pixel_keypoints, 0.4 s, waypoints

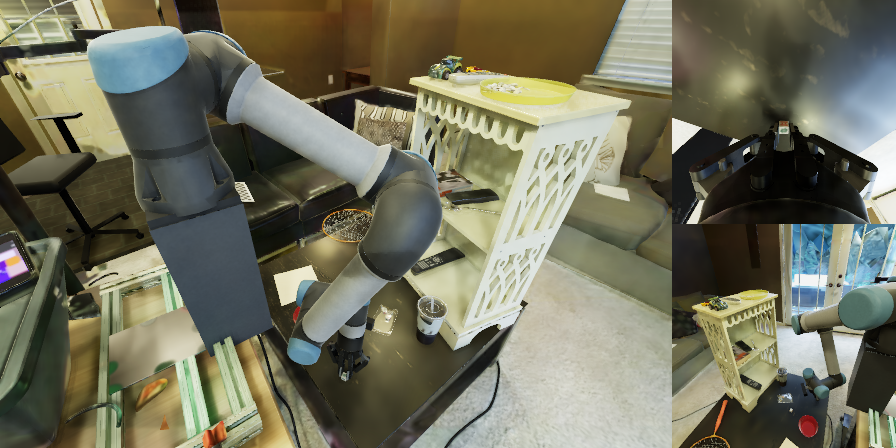R 28 439 892, -10 93 35, 90 23 -36, 15. Camera 907, -3 -81 -58

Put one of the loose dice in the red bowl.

R506632503499679503505683508
